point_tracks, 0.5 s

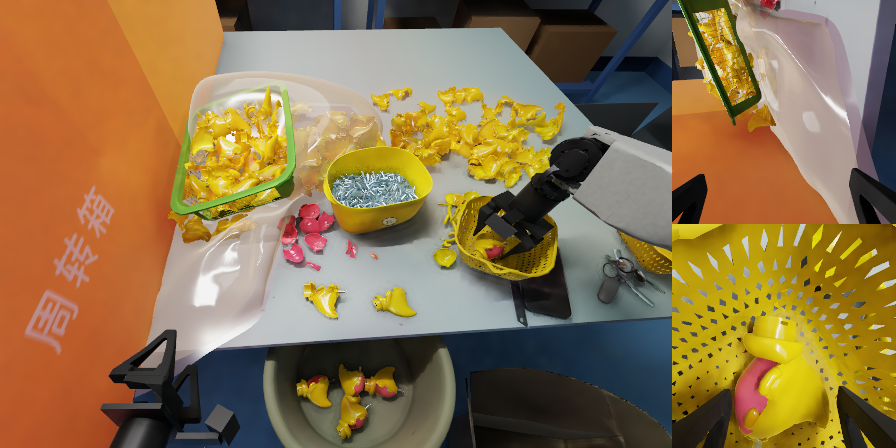R 313 38 599, -29 67 69, -57 -69 44, 64. L -224 189 425, 0 -59 81, 0 81 59, 89. Camera 537, 1 -58 -82
0: (536.0, 199.8, 0.516)
1: (508.7, 258.6, 0.580)
2: (475.1, 228.3, 0.617)
10: (133.3, 459.1, 0.328)
11: (190.1, 375.7, 0.457)
12: (166.7, 333.5, 0.393)

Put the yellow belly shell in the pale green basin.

0: (545.6, 185.8, 0.478)
1: (517.4, 246.4, 0.551)
2: (485.8, 217.4, 0.587)
